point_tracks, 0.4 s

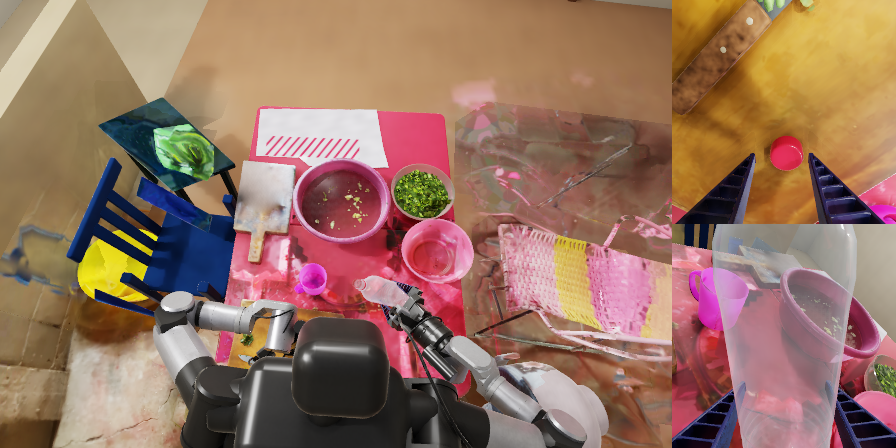R 161 211 1176, -60 -50 63, 55 -82 -13, 72. L -133 379 1233, -2 43 90, -57 -74 35, 48. Camera 1331, 1 -43 -90
0: (416.3, 317.6, 1.100)
1: (379.6, 304.1, 1.182)
2: (396.6, 280.2, 1.170)
10: (291.9, 334.5, 1.125)
11: (289.5, 332.0, 1.244)
12: (300.7, 349.8, 1.221)

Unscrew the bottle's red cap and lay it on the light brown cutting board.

0: (408.3, 311.9, 1.076)
1: (375.5, 293.9, 1.162)
2: (382.4, 276.6, 1.126)
10: (272.6, 318.4, 1.096)
11: (279.9, 311.5, 1.221)
12: (291.1, 329.3, 1.198)
